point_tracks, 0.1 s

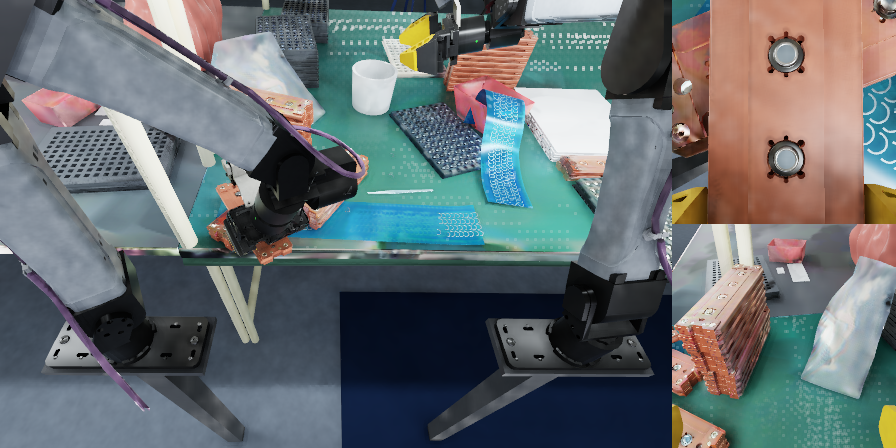R 129 -329 627, -97 5 24, 12 -75 66, 80. L -124 11 574, -33 26 91, 82 -39 41, 60. Camera 498, 3 -64 -77
0: (475.1, 34.5, 0.598)
1: (406.4, 58.0, 0.594)
2: (405.5, 36.2, 0.660)
10: (274.2, 209.5, 0.465)
11: (283.7, 221.5, 0.590)
12: (240.5, 240.6, 0.557)

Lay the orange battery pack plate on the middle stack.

0: (475.1, 34.5, 0.598)
1: (406.3, 57.9, 0.594)
2: (405.5, 36.3, 0.660)
10: (269.4, 188.1, 0.433)
11: (271.2, 207.1, 0.551)
12: (248.6, 217.1, 0.537)
